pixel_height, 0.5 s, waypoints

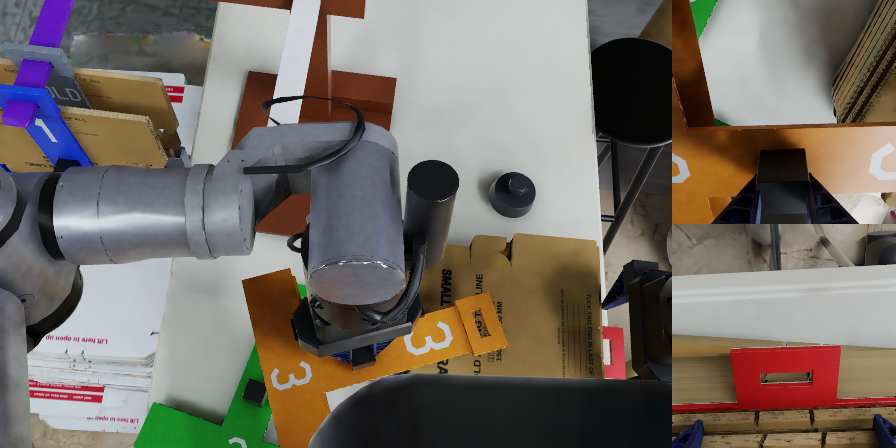R 324 787 146, -9 100 0, -10 0 -100, 95. L 26 712 126, 4 99 -15, 97 1 26, 26. Camera 891, 0 93 36, 100 0 0

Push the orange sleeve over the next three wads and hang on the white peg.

R610346104500501500501 L409324167502529496482
